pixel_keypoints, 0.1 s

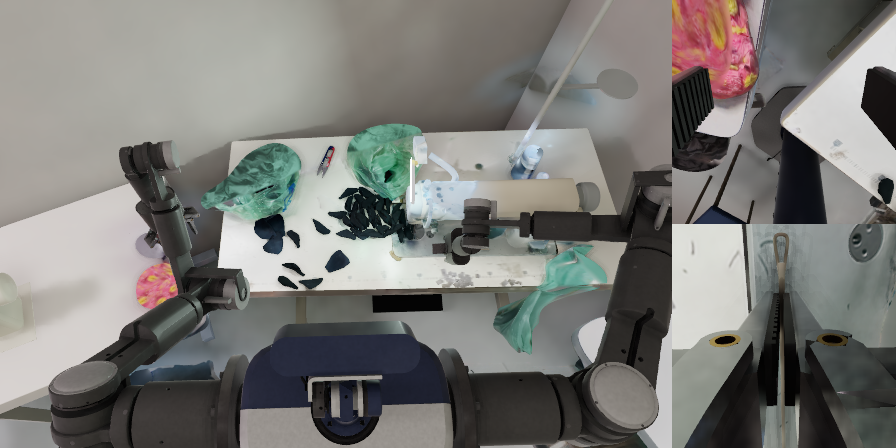R 315 76 1293, 5 11 99, -3 -99 11, 2. L -406 44 1182, 1 51 86, 75 -58 33, 74. Camera 1221, -2 -44 -90

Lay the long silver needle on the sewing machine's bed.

R618535504609542504609535504 L331489500
